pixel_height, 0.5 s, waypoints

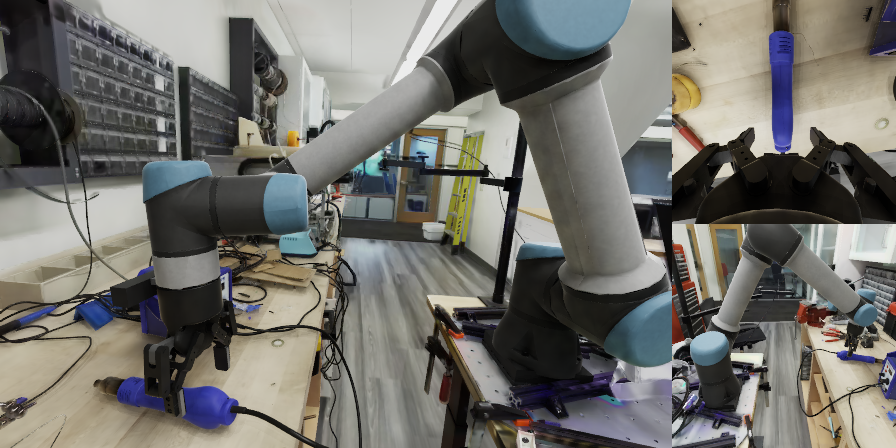R -167 314 370, 9 100 -3, 27 0 96, 85. Camera 375, 1 20 98, 100 -6 0

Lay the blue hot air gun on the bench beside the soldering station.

R200358104500500501501
